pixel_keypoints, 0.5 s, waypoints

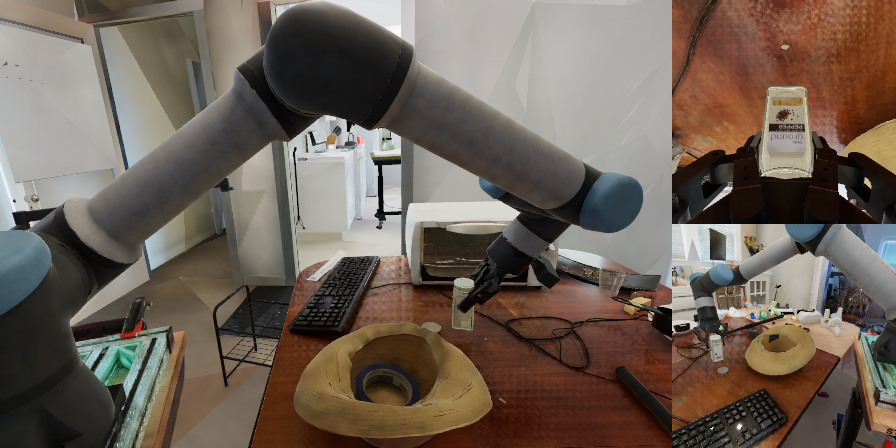R 274 158 715, -49 76 43, -35 28 -89, 38. Camera 455, -5 -96 -28

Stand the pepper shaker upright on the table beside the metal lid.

R669557505629613481629620529
